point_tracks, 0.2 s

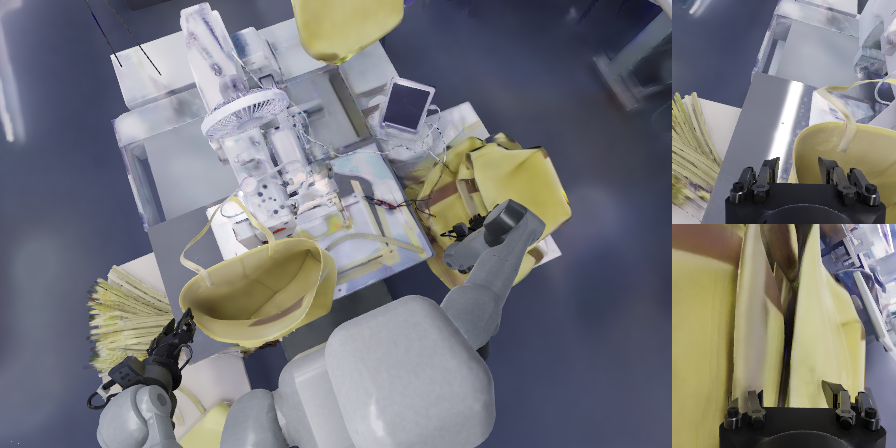R 600 -63 1435, 59 -57 57, 56 -23 -80, 62. L -356 212 849, -17 -35 92, 82 -57 -7, 46. Camera 1594, 0 -26 -97
0: (479.3, 225.3, 1.366)
1: (481.5, 210.4, 1.468)
2: (500.3, 204.9, 1.402)
10: (167.9, 351.6, 0.738)
11: (192.2, 308.6, 0.846)
12: (169.5, 324.4, 0.851)

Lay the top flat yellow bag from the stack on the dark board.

0: (480.3, 224.9, 1.368)
1: (482.3, 210.1, 1.470)
2: (501.2, 204.6, 1.405)
10: (167.8, 351.6, 0.738)
11: (192.2, 308.6, 0.846)
12: (169.5, 324.5, 0.851)
